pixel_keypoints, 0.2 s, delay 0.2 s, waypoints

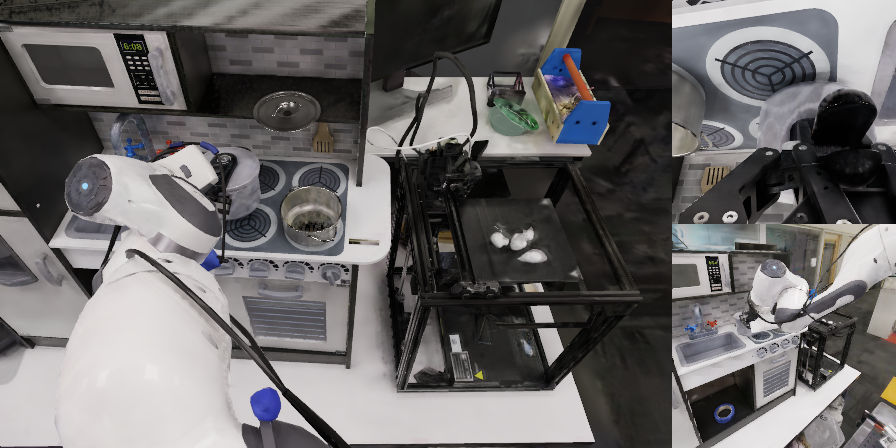R -229 -38 872, 15 2 99, -97 -18 15, 31. Camera 1249, 1 -64 -77

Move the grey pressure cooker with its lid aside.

R327412549374434535367428535
